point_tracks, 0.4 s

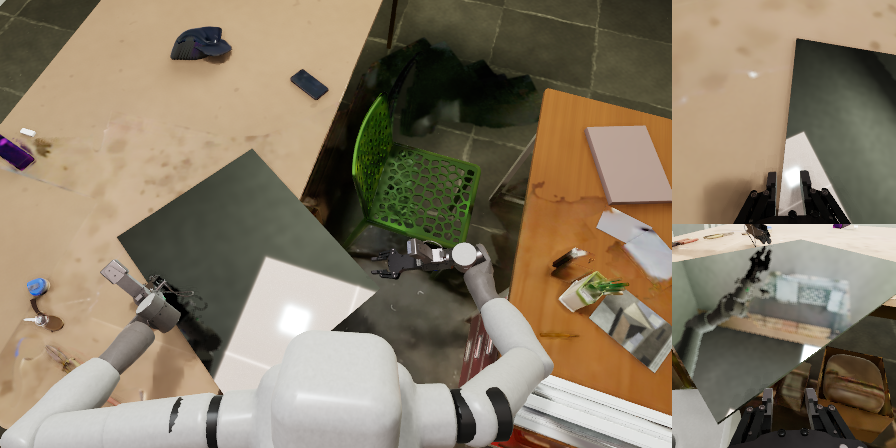R 119 125 1231, -94 13 32, 1 -91 40, 32. L -549 173 1204, -46 -19 87, 66 -72 20, 23. Camera 1192, 0 -40 -91
0: (415.8, 261.6, 1.193)
1: (376.0, 274.1, 1.220)
2: (375.5, 257.5, 1.241)
10: (151.8, 297.1, 1.100)
11: (154.4, 277.7, 1.208)
12: (143.3, 288.7, 1.200)

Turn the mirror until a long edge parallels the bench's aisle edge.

0: (413.6, 263.9, 1.194)
1: (374.0, 276.3, 1.222)
2: (373.4, 259.9, 1.243)
10: (152.7, 297.7, 1.106)
11: (155.2, 278.6, 1.215)
12: (144.3, 289.5, 1.206)
